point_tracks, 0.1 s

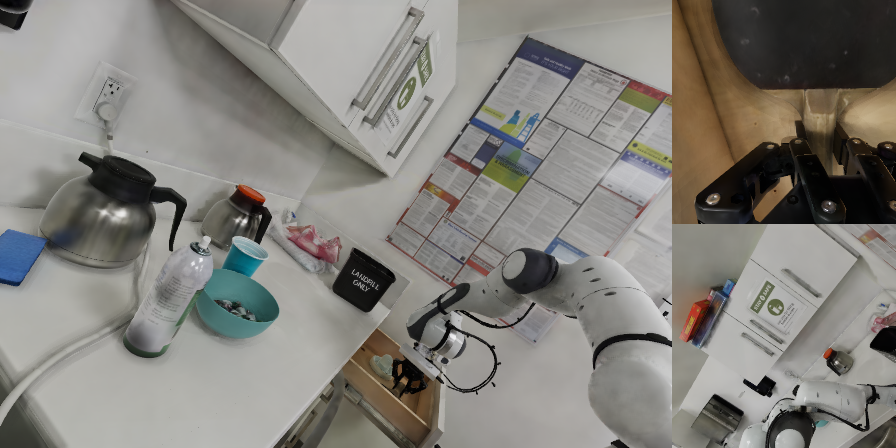R 214 581 1129, -51 85 12, -71 -50 50, 26. Camera 380, 54 -83 -14
0: (416.5, 363.7, 1.114)
1: (403.2, 396.4, 1.117)
2: (392.5, 386.3, 1.140)

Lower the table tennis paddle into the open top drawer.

0: (415.9, 364.0, 1.120)
1: (398.2, 392.6, 1.132)
2: (393.7, 388.0, 1.142)
